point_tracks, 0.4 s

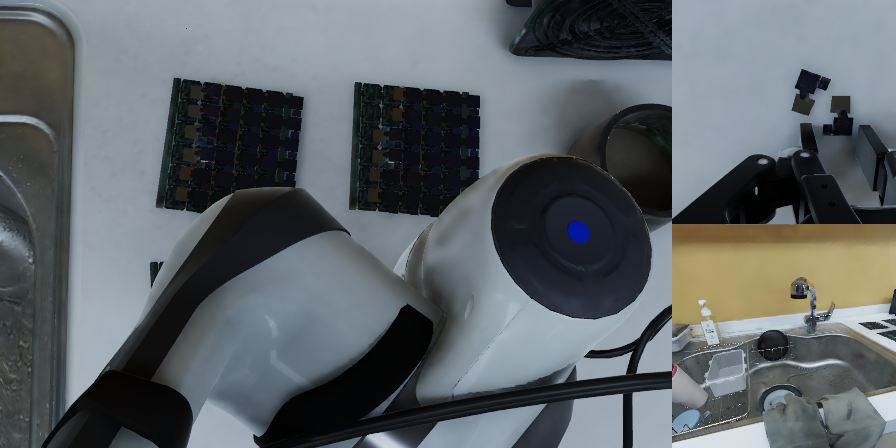R 52 86 697, -12 24 96, -93 -38 -3, 29. Camera 699, 12 -23 -97
0: (442.1, 314.7, 0.581)
1: (435.1, 349.5, 0.698)
2: (374.7, 325.1, 0.696)

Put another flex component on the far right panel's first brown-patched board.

0: (439.4, 316.4, 0.581)
1: (415.6, 344.0, 0.697)
2: (389.8, 333.6, 0.696)
